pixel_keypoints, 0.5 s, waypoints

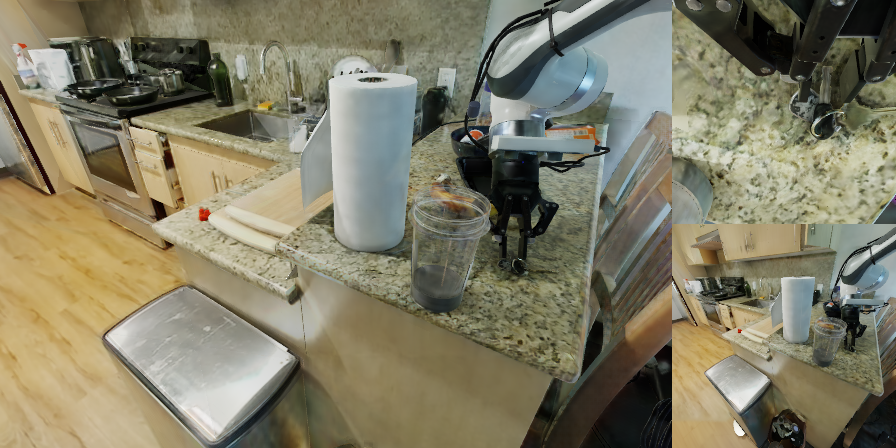R 299 48 601, -9 99 -13, 99 7 -15, 27. Camera 378, -2 -85 -52

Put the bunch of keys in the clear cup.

R677440502663540501688543502
